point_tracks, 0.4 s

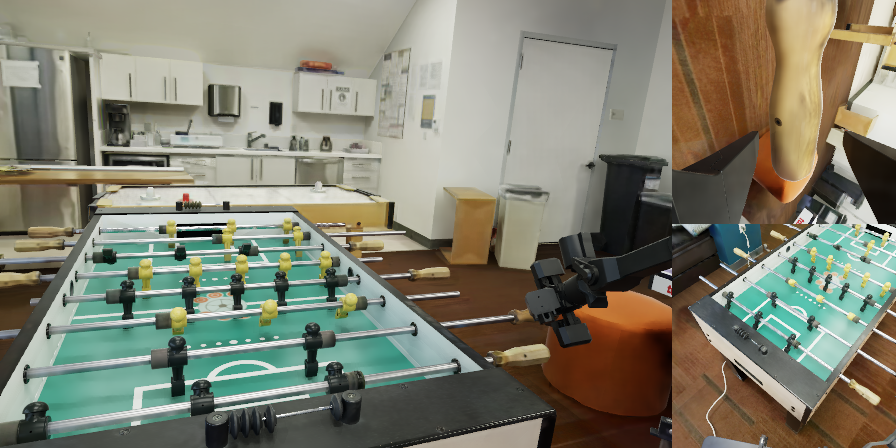R 474 195 1042, -5 43 90, -18 -89 41, 55. Camera 489, 6 -97 -22
0: (572.3, 294.8, 0.933)
1: (551.3, 326.4, 1.026)
2: (539.0, 294.1, 1.057)

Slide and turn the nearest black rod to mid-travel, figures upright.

0: (580.6, 287.2, 0.848)
1: (559.3, 330.9, 0.926)
2: (542.2, 297.4, 0.967)
